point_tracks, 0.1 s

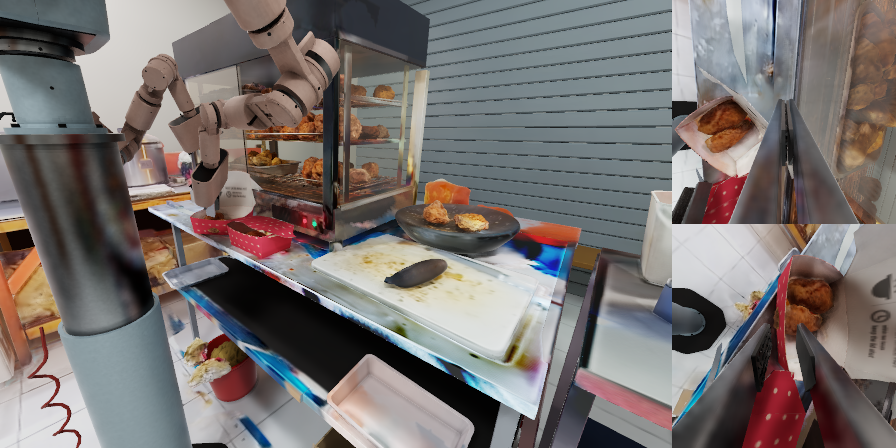R -384 -45 889, -28 63 73, 11 -73 67, 23. L -437 -222 1027, 11 67 74, 53 -66 53, 0. Camera 335, 0 -95 -31
0: (211.6, 181.2, 0.802)
1: (210.2, 214.4, 0.875)
2: (215.8, 204.8, 0.904)
10: (199.6, 132.5, 0.939)
11: (216.9, 161.1, 1.032)
12: (212.8, 164.1, 1.022)

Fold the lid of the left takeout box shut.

0: (211.7, 182.9, 0.807)
1: (210.4, 216.0, 0.879)
2: (215.9, 206.3, 0.909)
10: (200.2, 134.6, 0.943)
11: (217.5, 163.0, 1.036)
12: (213.3, 166.1, 1.025)
